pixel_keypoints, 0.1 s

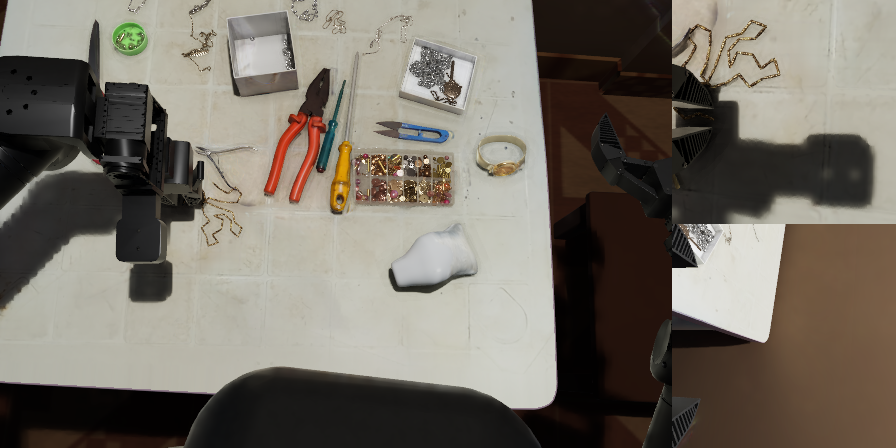R 356 -146 754, -22 -86 46, 97 -23 3, 94. L -214 -41 881, 0 22 98, -100 0 0, 16. Camera 863, 0 -22 -97

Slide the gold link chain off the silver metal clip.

L324417501336458501358458501
